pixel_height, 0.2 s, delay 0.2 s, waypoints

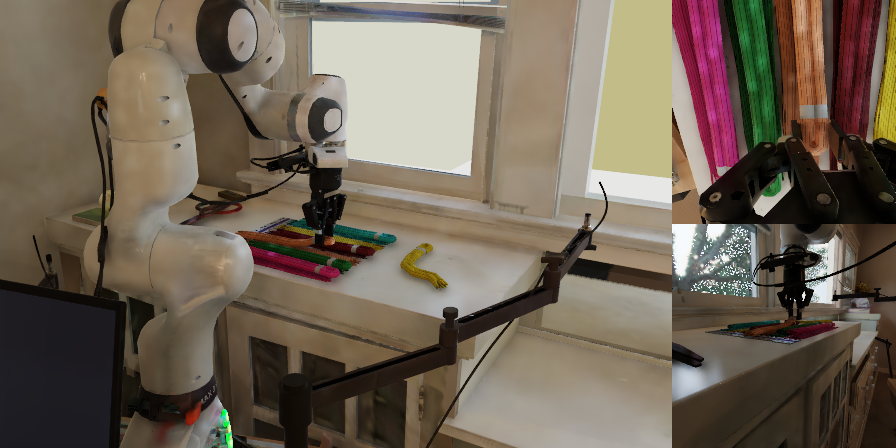R -23 471 1324, -2 100 -3, 55 3 83, 30. Camera 513, 0 32 95, 100 -1 0

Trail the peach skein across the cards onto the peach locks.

R342247030502496497470
